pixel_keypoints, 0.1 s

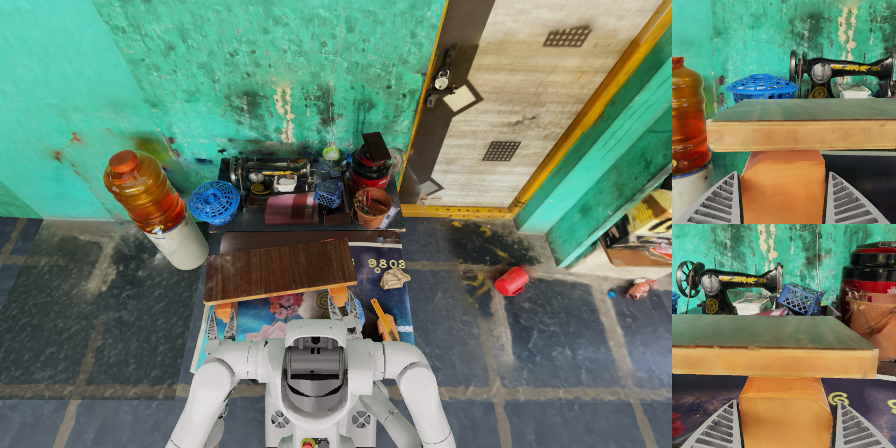R 16 288 1438, -20 -67 72, 98 -16 13, 72. L -432 343 1397, -12 -74 66, 99 -9 8, 64. Camera 1507, 3 -51 -86

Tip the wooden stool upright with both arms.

R506639506490603505510597503 L382667510395621508376624509
